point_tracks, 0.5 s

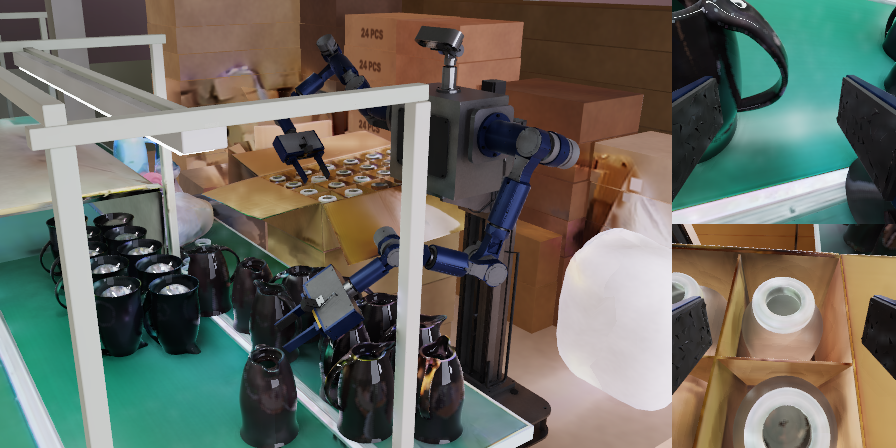R -67 -159 2275, 46 81 -37, -81 21 -55, 80. L -111 249 1540, -80 59 12, -34 -60 73, 60. Camera 946, 0 -94 -34
0: (299.9, 148.4, 2.320)
1: (328.2, 173.6, 2.303)
2: (303.3, 178.6, 2.248)
10: (329.1, 304.1, 1.526)
11: (281.5, 322.5, 1.569)
12: (291.7, 348.1, 1.511)

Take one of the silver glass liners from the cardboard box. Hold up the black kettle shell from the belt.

0: (301.6, 150.3, 2.321)
1: (330.0, 174.8, 2.298)
2: (304.7, 179.8, 2.245)
10: (327.4, 306.0, 1.523)
11: (279.3, 323.5, 1.566)
12: (288.8, 349.2, 1.507)
